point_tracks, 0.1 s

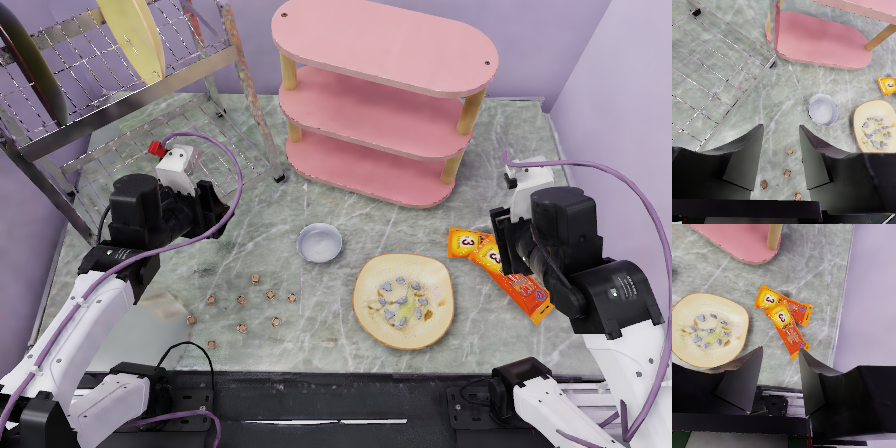R 286 26 785, 2 -34 94, 95 -28 -12, 45. L -211 -28 897, 42 -47 77, 91 18 -38, 46. Camera 947, 1 -51 -86
0: (549.0, 274.4, 0.672)
1: (499.3, 246.4, 0.789)
2: (541.3, 235.0, 0.781)
10: (172.0, 242.0, 0.804)
11: (232.8, 211.3, 0.884)
12: (202.4, 205.2, 0.909)

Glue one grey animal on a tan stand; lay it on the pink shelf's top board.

0: (499.5, 267.1, 0.710)
1: (463.2, 259.4, 0.830)
2: (488.6, 250.9, 0.829)
10: (177.6, 248.5, 0.799)
11: (234.0, 241.2, 0.902)
12: (206.9, 232.1, 0.919)
